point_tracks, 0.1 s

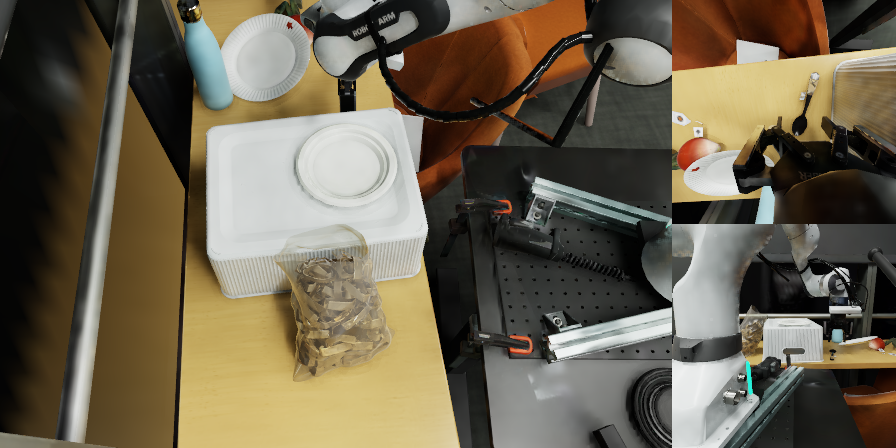R 23 -254 1034, 3 45 89, 1 89 -45, 73. Camera 879, -1 -46 -89
0: (346.5, 58.9, 0.927)
1: (346.6, 84.9, 1.055)
2: (347.4, 119.9, 1.013)

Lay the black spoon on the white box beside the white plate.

0: (347.2, 66.0, 0.939)
1: (346.1, 91.5, 1.067)
2: (347.2, 125.9, 1.024)
